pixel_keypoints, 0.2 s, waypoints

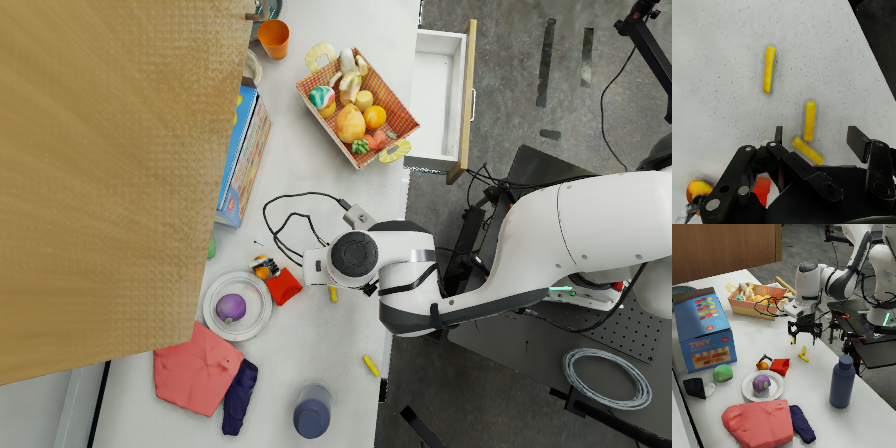R 26 113 944, 0 19 98, 74 66 -13, 73. Camera 995, 0 -20 -98

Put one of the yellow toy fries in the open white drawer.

R513568514501561510520587515
